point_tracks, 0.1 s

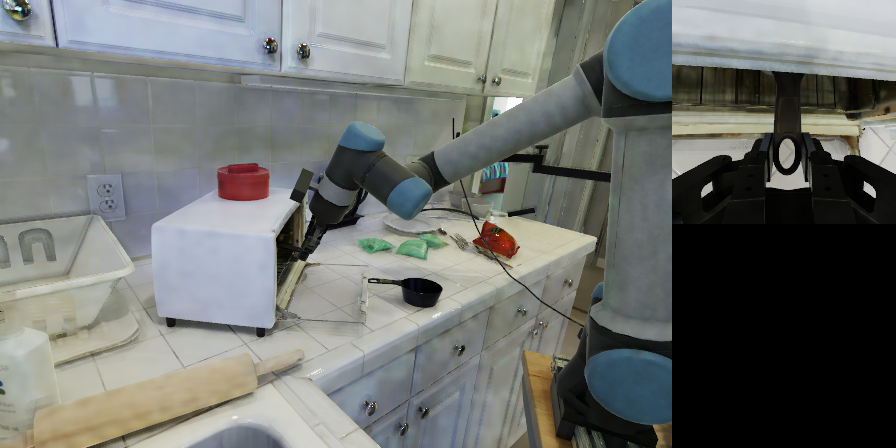R -67 56 860, -41 74 54, 12 -54 83, 21. Camera 433, 6 -95 -30
0: (327.3, 207.8, 0.795)
1: (303.8, 254.9, 0.843)
2: (307.2, 243.9, 0.877)

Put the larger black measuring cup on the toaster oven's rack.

0: (327.3, 209.1, 0.796)
1: (302.1, 262.0, 0.826)
2: (308.8, 240.2, 0.894)
